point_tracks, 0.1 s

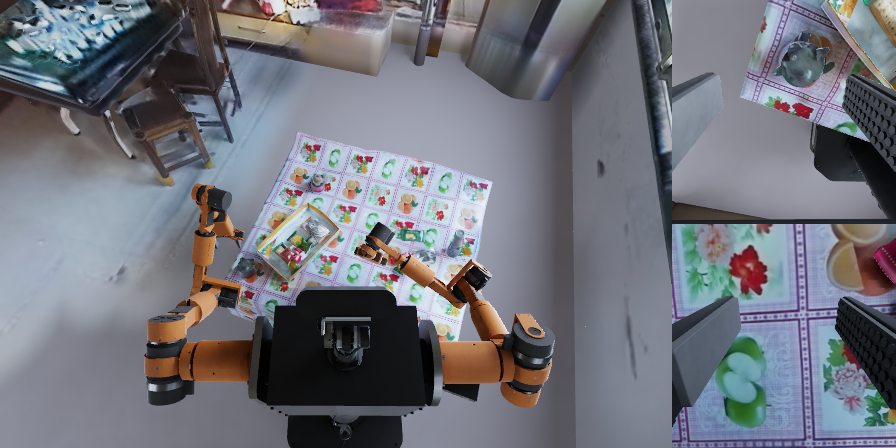R 135 131 1485, 11 16 98, 92 35 -16, 59. L -378 77 1353, 1 51 86, 100 -1 -1, 72. Camera 1418, -2 -49 -87
0: (370.2, 255.5, 1.368)
1: (361.6, 254.1, 1.492)
2: (380.6, 261.7, 1.479)
10: (219.3, 228.8, 1.250)
11: (241.6, 245.7, 1.353)
12: (215.6, 246.0, 1.354)

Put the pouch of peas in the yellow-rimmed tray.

0: (383.0, 258.0, 1.365)
1: (377.4, 255.5, 1.491)
2: (395.2, 266.6, 1.469)
